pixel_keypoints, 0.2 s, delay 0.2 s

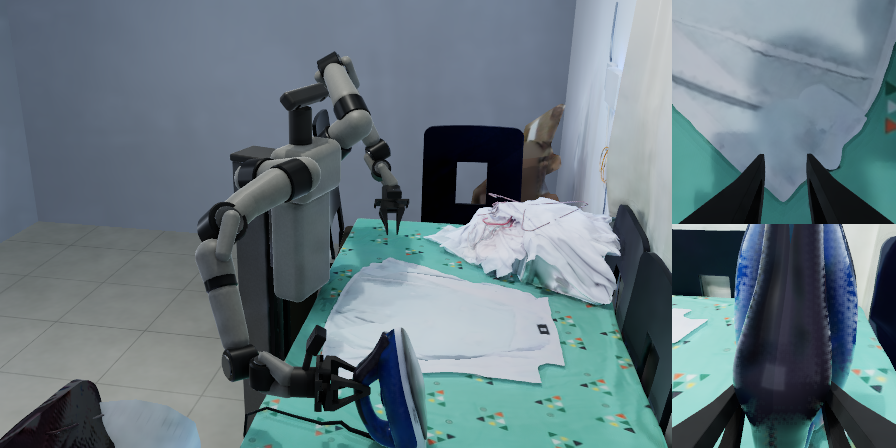R 52 296 1365, 100 3 0, -1 32 -95, 45. L 166 20 2178, 1 97 -23, -100 1 -1, 26. Base. Camera 880, 0 -94 -34

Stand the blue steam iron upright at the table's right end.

R469737497532735482533745511 L555452500546510500564510500 B500500500
